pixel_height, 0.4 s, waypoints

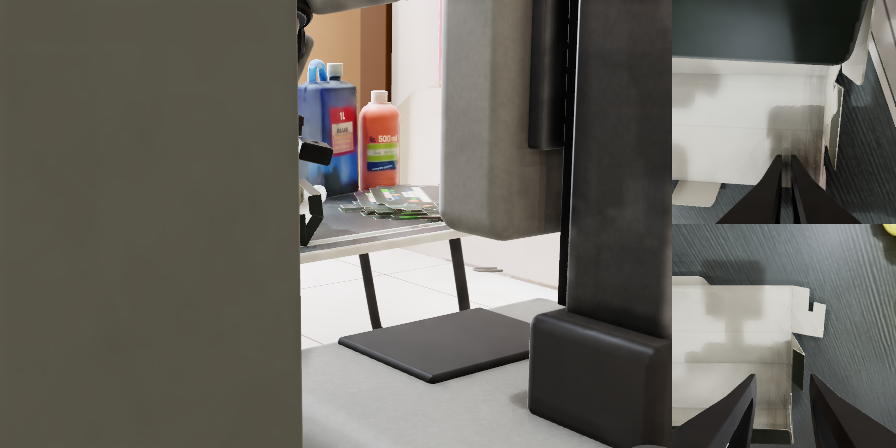R -89 178 1312, -6 100 -3, -21 2 98, 33. L -95 232 1174, 19 97 14, 22 10 -97, 5. Camera 247, 0 18 98, 100 0 0

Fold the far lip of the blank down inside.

R272186057500500501502 L261237012501500499499
